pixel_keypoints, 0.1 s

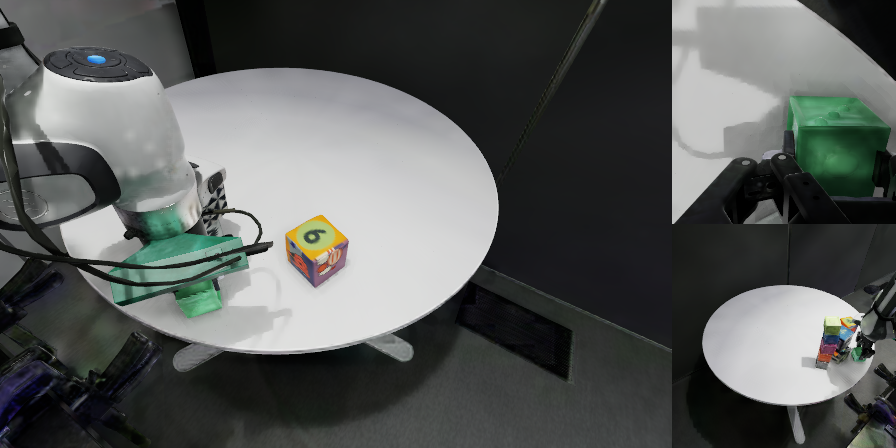R -215 101 515, -8 68 73, -92 24 -32, 48. Camera 493, 7 -67 -74

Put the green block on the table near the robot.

R342521501374589491351600511
